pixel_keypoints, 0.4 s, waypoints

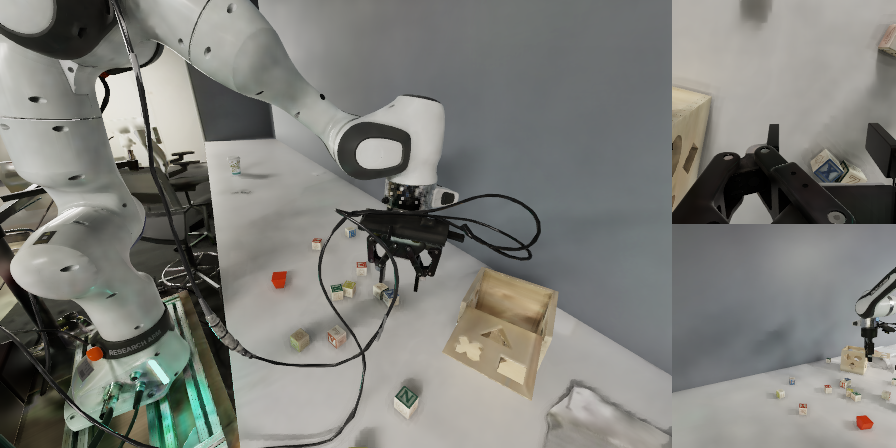R 130 120 562, -1 92 40, -91 -17 37, 66. Camera 513, -4 -89 -45

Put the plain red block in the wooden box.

R495497673516565685479562645
